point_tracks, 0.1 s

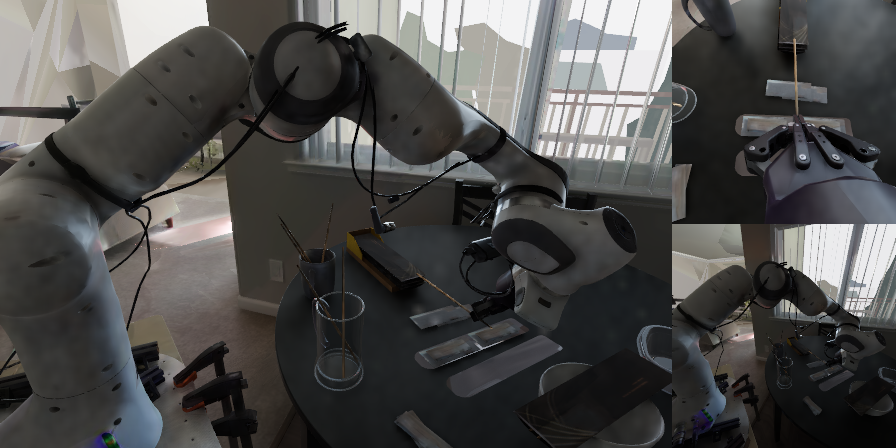R 292 187 802, -28 52 81, 89 -16 42, 4. Camera 562, 1 -92 -39
0: (515.5, 292.4, 0.705)
1: (473.2, 316.1, 0.797)
2: (481.9, 313.0, 0.807)

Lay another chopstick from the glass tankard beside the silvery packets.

0: (511.5, 298.9, 0.710)
1: (471.1, 321.5, 0.803)
2: (478.4, 318.9, 0.811)
